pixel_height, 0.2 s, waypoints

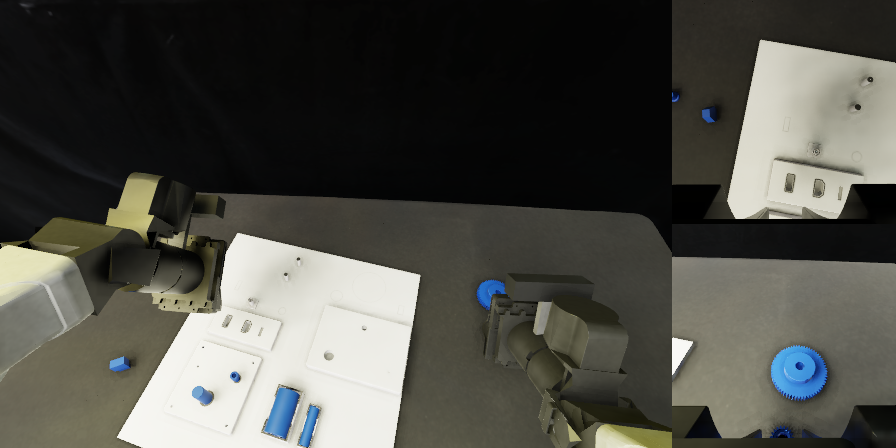R 249 546 210, 5 59 81, 100 0 -6, 35. L -210 478 228, 5 90 43, 99 0 -10, 29. Camera 569, -2 78 63, 100 3 0

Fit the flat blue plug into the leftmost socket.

R498331023500500500499 L196291091503498500501
